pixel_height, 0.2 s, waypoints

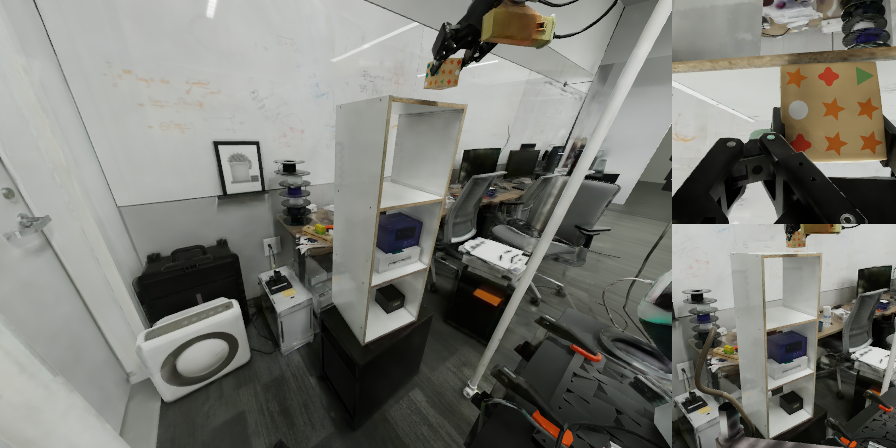R 267 -142 638, -15 59 79, -98 4 -21, 58. Camera 215, 1 40 92, 100 -3 0

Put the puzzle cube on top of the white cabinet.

R433070369497509504482
